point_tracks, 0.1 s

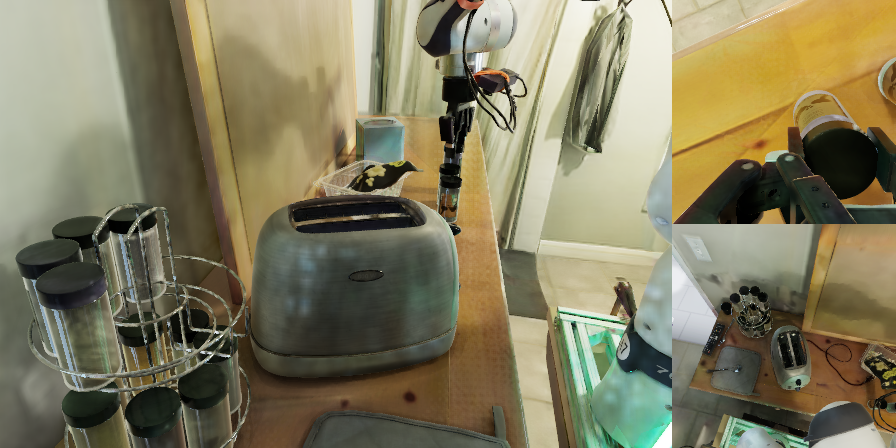R 276 -169 1057, 4 91 42, -60 36 -71, 44. Camera 422, -1 -90 -44
0: (459.0, 97.9, 1.006)
1: (460.8, 147.6, 1.080)
2: (449.5, 154.4, 1.034)

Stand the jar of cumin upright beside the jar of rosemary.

0: (459.5, 108.9, 1.014)
1: (456.1, 159.4, 1.076)
2: (451.9, 162.0, 1.059)
